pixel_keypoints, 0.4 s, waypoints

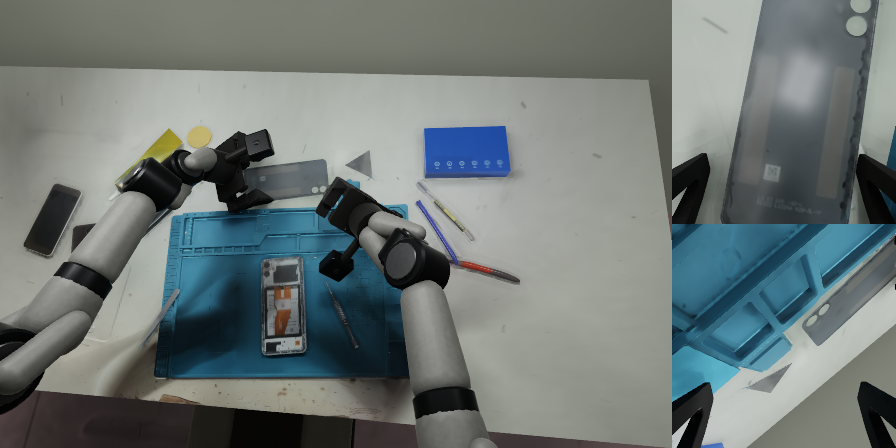R 25 -36 749, -24 -33 91, -81 -45 -38, 90. L -142 -87 829, 58 11 81, 26 92 -31, 89. Camera 760, -9 -31 -95

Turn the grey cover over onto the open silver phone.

R536504500538489498490448501 L379420507435479503423402506
